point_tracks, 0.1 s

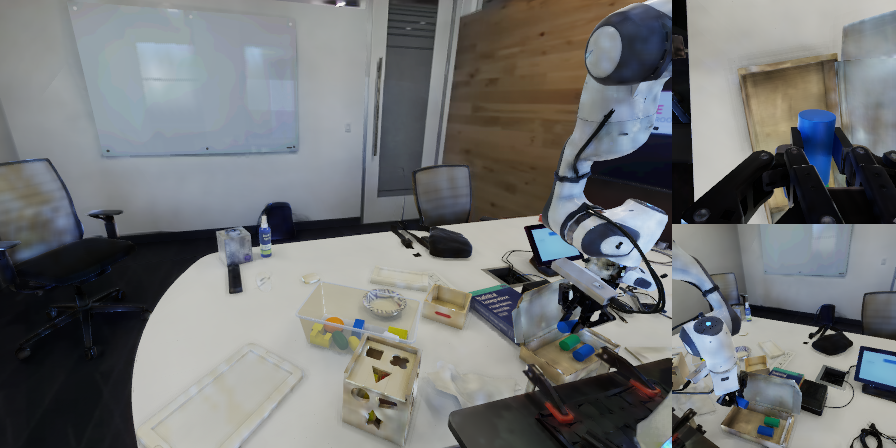R 610 261 851, -16 87 46, -29 -49 82, 29. Camera 679, 2 -93 -36
0: (594.0, 288.4, 0.796)
1: (578.4, 331.5, 0.831)
2: (561.9, 317.5, 0.871)

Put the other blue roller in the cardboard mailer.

0: (588.1, 299.6, 0.830)
1: (567.2, 334.9, 0.882)
2: (560.9, 329.1, 0.898)
